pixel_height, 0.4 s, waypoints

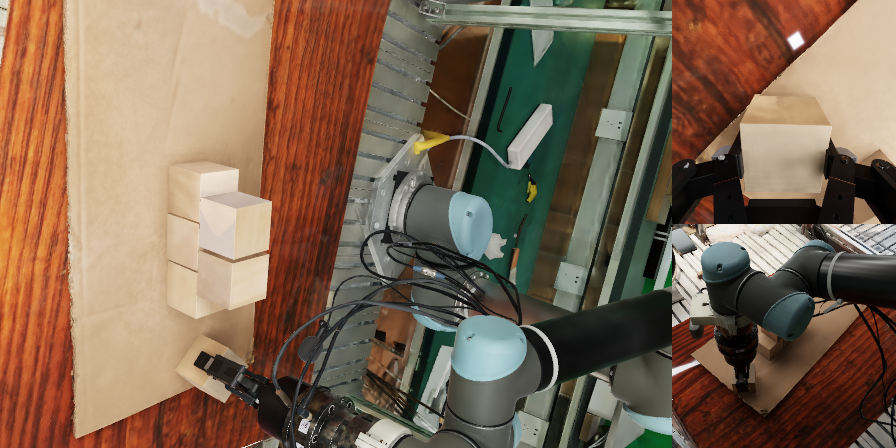R 466 576 -506, 0 100 0, -61 0 79, 59. Camera 622, 73 57 -37, 62 -79 0

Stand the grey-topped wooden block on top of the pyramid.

R231376077500500500460
